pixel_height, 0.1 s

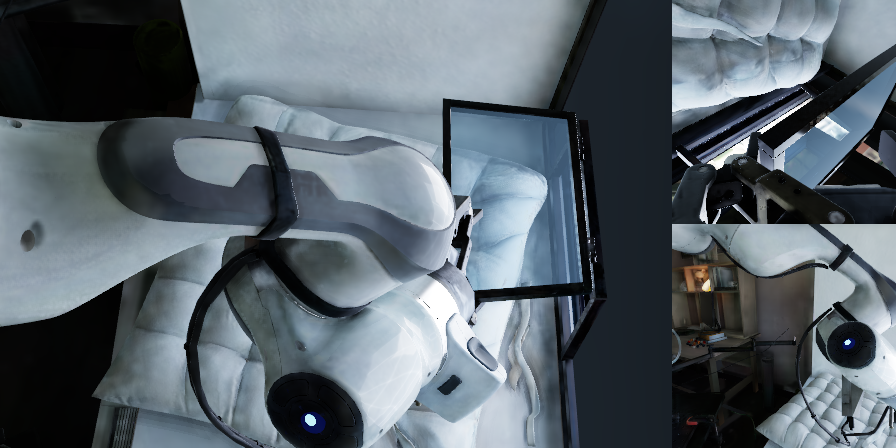R 141 740 366, 45 62 65, -8 -69 72, 88. Camera 920, 0 88 48, 100 0 0

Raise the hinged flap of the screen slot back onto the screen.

R471227242505511510500
